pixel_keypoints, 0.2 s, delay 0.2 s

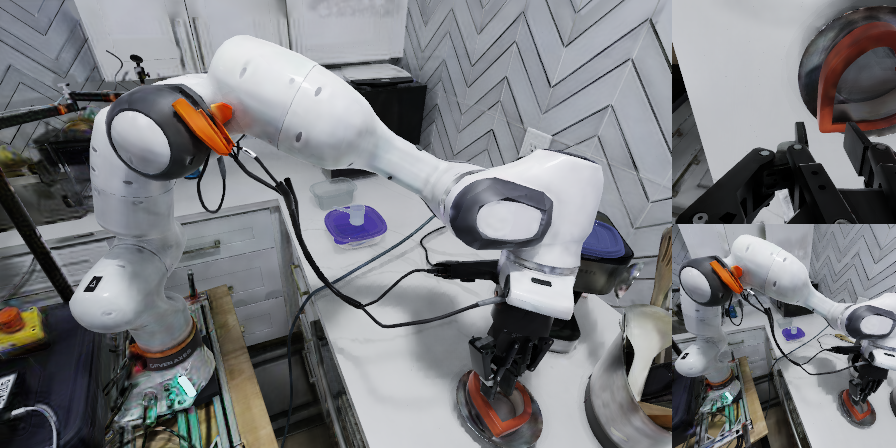R 242 246 495, -12 95 29, 94 1 35, 33. Camera 602, -2 -82 -57

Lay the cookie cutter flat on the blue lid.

R673645550638748542668743534
